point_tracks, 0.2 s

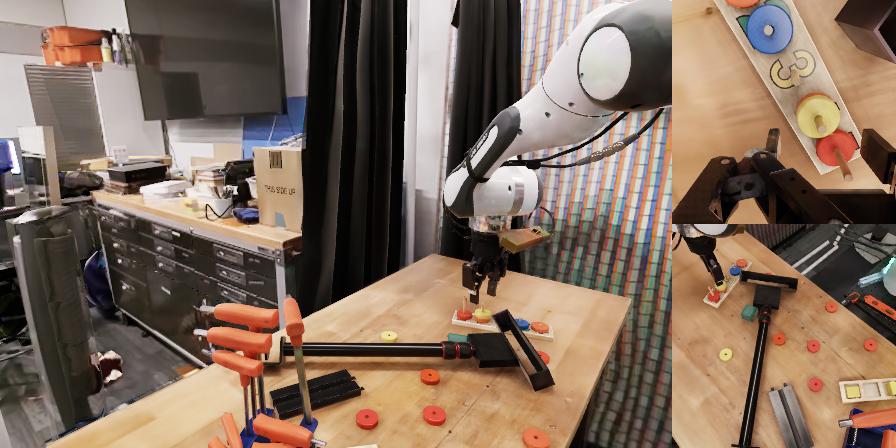R 346 171 928, 3 97 25, -81 17 -57, 57. Camera 475, -2 -97 -25
0: (486.6, 248.3, 0.898)
1: (492.9, 292.6, 0.950)
2: (473.4, 301.7, 0.906)

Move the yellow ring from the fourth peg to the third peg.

0: (487.6, 254.9, 0.895)
1: (493.7, 299.0, 0.947)
2: (474.1, 308.3, 0.904)
